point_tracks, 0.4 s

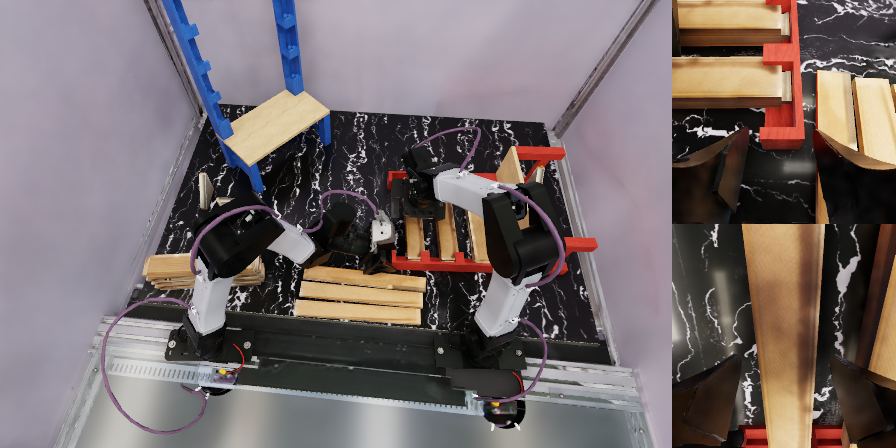R 208 -19 1018, 2 14 99, 100 4 -3, 80. L 141 84 949, 95 19 23, -5 86 -51, 55. Camera 899, -1 -51 -86
0: (422.0, 209.0, 0.899)
1: (394.3, 216.1, 1.020)
2: (431.7, 217.5, 1.017)
10: (346.8, 248.8, 0.922)
11: (392.5, 271.0, 0.930)
12: (391.7, 244.0, 0.968)

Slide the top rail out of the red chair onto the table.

0: (421.9, 212.0, 0.906)
1: (394.4, 218.9, 1.026)
2: (431.7, 219.9, 1.023)
10: (346.6, 249.9, 0.925)
11: (392.1, 272.2, 0.933)
12: (391.2, 244.8, 0.972)
